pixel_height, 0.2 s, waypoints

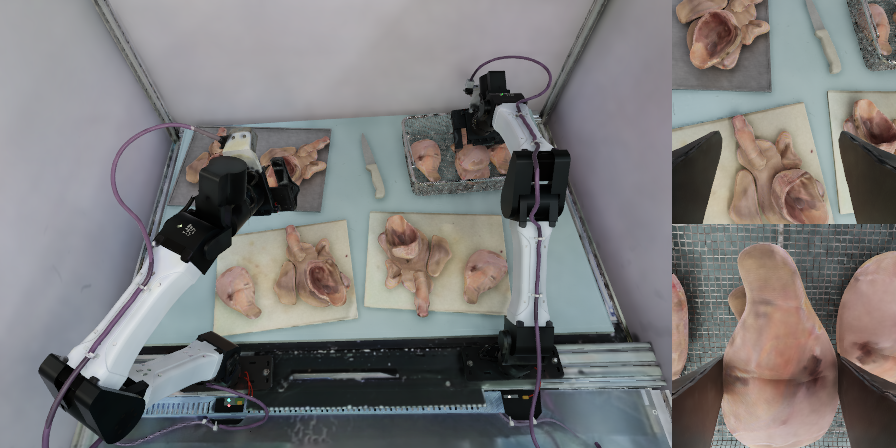R 323 871 782, -4 86 51, 100 -1 9, 77. L -162 643 488, 23 44 87, 96 -23 -14, 83. Camera 931, -5 85 53, 100 6 0

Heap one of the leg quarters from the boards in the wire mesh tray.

R470154041492500501478 L274188288
